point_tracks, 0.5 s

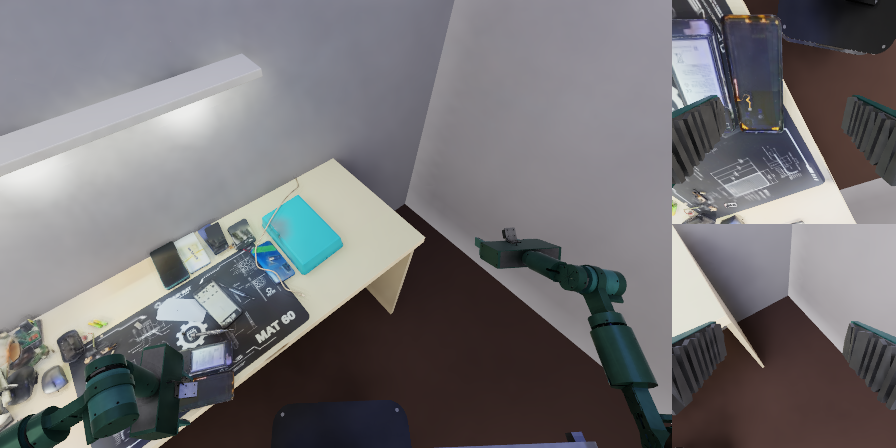R 447 50 909, -3 -18 98, 100 -6 2, 80. L -339 395 715, 1 60 80, 20 78 -59, 80. Base. Camera 922, -1 -60 -80
0: (518.4, 253.0, 0.791)
1: (476.1, 242.5, 0.908)
2: (510.9, 240.4, 0.910)
10: (159.8, 391.0, 0.619)
11: (182.2, 426.9, 0.685)
12: (186.0, 377.1, 0.744)
base: (0.000, 0.000, 0.000)

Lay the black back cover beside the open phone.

0: (518.4, 253.0, 0.791)
1: (476.1, 242.5, 0.908)
2: (510.8, 240.4, 0.910)
10: (151.5, 387.6, 0.594)
11: (175.6, 424.9, 0.661)
12: (180.0, 373.7, 0.719)
